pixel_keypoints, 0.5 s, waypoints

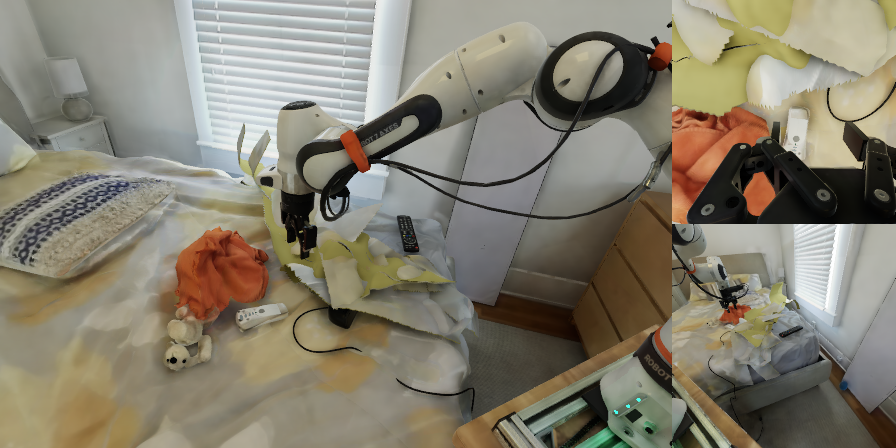R -93 58 865, -6 83 55, 52 49 -70, 69. Camera 712, 4 -83 -56

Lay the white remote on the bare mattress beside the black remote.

R421517464421560475432597462
